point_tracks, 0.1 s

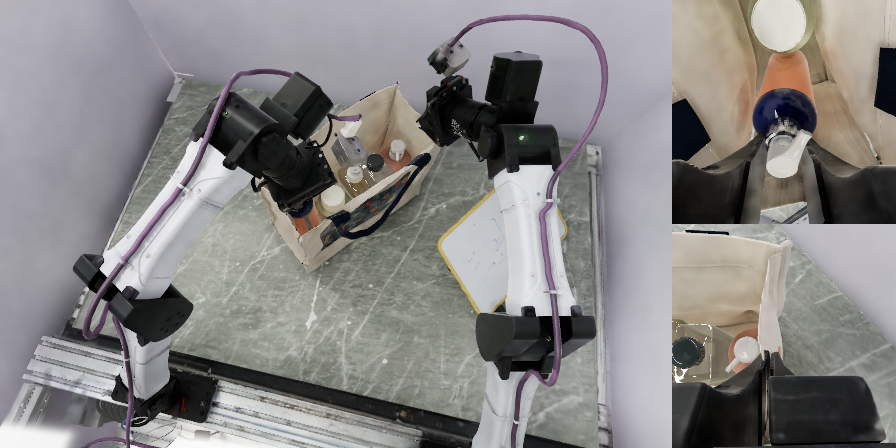R 162 -194 682, -53 -45 71, 78 -58 22, 5. L -71 -47 646, 27 19 94, 41 86 -29, 28. Camera 811, -2 -36 -93
0: (473.7, 138.5, 0.596)
1: (417.4, 123.8, 0.680)
2: (427.1, 116.9, 0.685)
10: (265.5, 176.7, 0.533)
11: (301.2, 209.0, 0.640)
12: (290.9, 186.4, 0.653)

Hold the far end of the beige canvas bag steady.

0: (473.4, 137.6, 0.597)
1: (418.1, 121.8, 0.680)
2: (425.9, 116.2, 0.684)
10: (233.2, 170.0, 0.458)
11: (288.0, 186.3, 0.565)
12: (282.8, 175.3, 0.569)
